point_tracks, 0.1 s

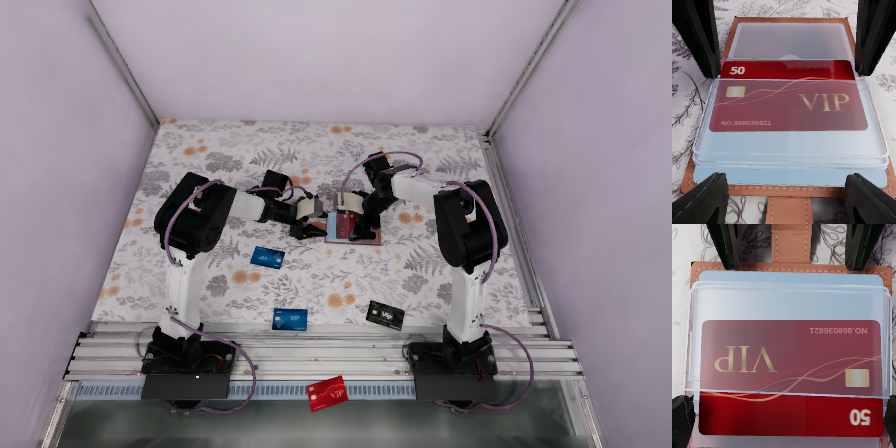R 47 -1 950, -48 44 76, 0 -86 50, 92. L -36 0 959, 87 26 43, -1 87 -50, 58. Camera 850, 4 -49 -87
0: (376.7, 203.0, 0.859)
1: (352.9, 241.0, 0.922)
2: (352.0, 207.1, 0.978)
10: (284.6, 212.8, 0.907)
11: (323.1, 236.1, 0.940)
12: (323.9, 212.6, 0.978)

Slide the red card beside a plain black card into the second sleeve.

0: (377.8, 198.9, 0.844)
1: (353.0, 237.8, 0.906)
2: (352.4, 203.2, 0.963)
10: (284.6, 213.3, 0.907)
11: (322.8, 236.7, 0.940)
12: (323.6, 213.3, 0.979)
